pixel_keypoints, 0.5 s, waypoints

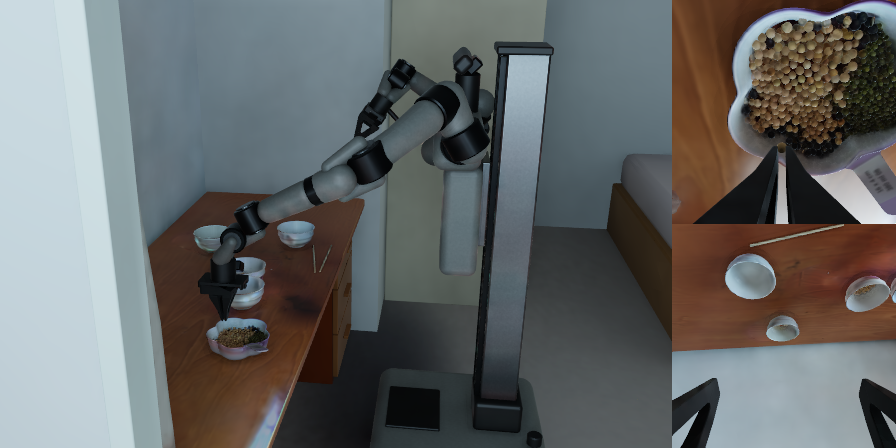R 66 -253 2079, -56 78 29, -12 27 -96, 89. L -254 209 1649, -2 96 27, 99 6 -12, 5. Camera 845, 0 -94 -34

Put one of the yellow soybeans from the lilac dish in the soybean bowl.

L402508590405576593397575592
